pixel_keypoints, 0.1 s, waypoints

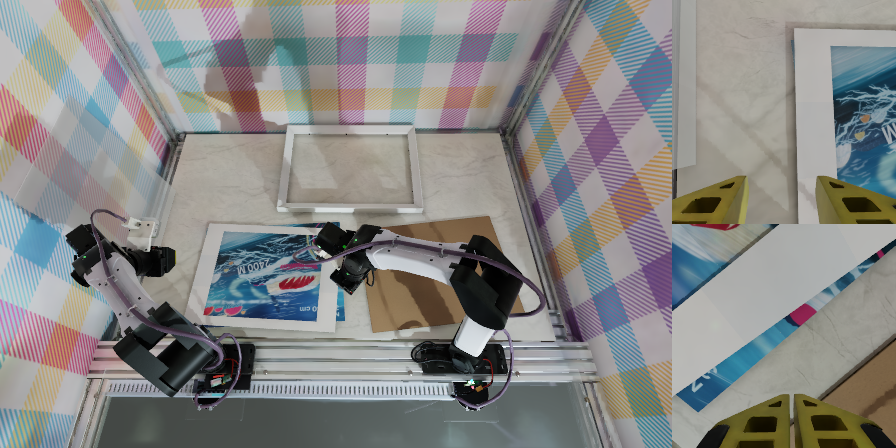R 33 142 948, -9 40 91, 63 -69 37, 0. L -426 79 903, 11 -7 99, 99 2 -11, 34. Camera 960, -3 -50 -86

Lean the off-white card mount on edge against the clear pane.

R507563511498589509502579509 L307573545350565536328565541
